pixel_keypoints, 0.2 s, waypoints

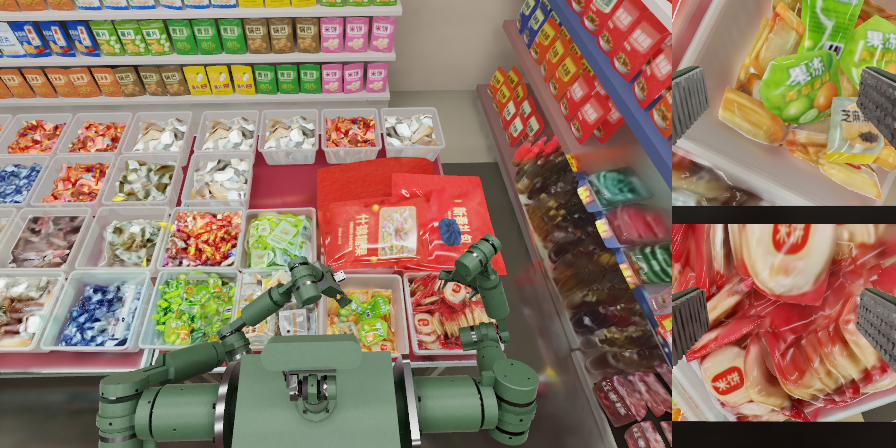R 408 228 1270, 2 51 86, 92 33 -22, 82. L 26 229 1288, 37 36 86, 44 75 -50, 82. Camera 1403, 0 -55 -83

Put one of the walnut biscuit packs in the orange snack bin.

R630580500604591501637610499 L475585499496617497482577501
